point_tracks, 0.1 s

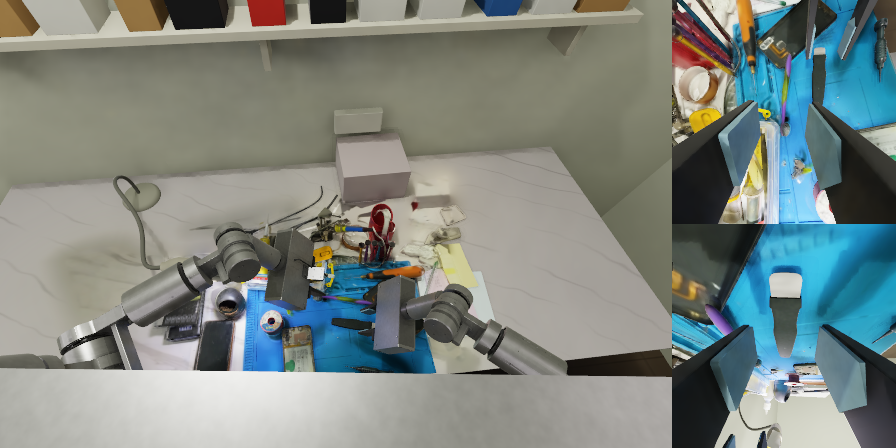R 76 242 788, -50 39 77, -14 85 -52, 46. L -41 143 757, 50 43 75, -9 89 -45, 35. Base. Camera 830, 1 -57 -82
0: (398.6, 313.6, 0.695)
1: (368.1, 309.0, 0.805)
2: (365.8, 335.8, 0.771)
10: (287.7, 267.8, 0.667)
11: (317.3, 295.9, 0.745)
12: (319.9, 273.2, 0.770)
base: (0.000, 0.000, 0.000)

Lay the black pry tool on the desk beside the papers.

0: (398.2, 313.5, 0.697)
1: (367.9, 309.0, 0.807)
2: (365.6, 335.7, 0.774)
10: (287.7, 267.7, 0.667)
11: (317.3, 295.9, 0.745)
12: (319.9, 273.2, 0.769)
